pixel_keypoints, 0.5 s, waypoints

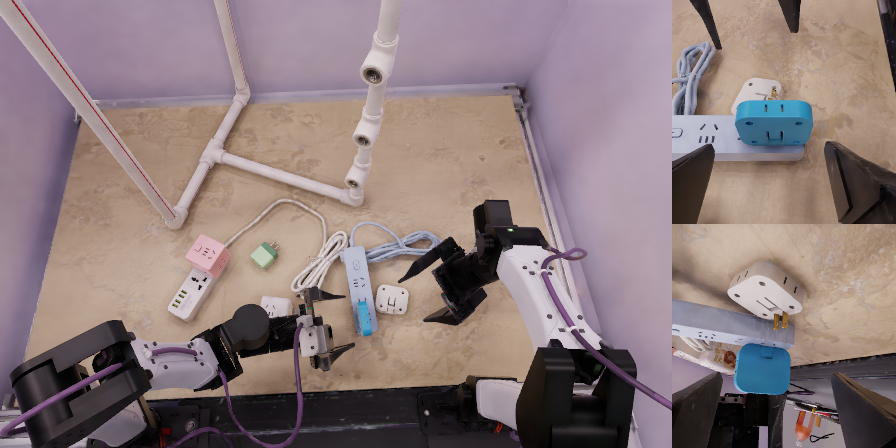R 158 138 837, -45 36 82, 53 84 -7, 81. L 17 180 815, 97 -12 23, 16 97 -18, 84. Camera 909, 0 -41 -91

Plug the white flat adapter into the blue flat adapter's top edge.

R610590527575575548575647515 L445662501514689502504600503
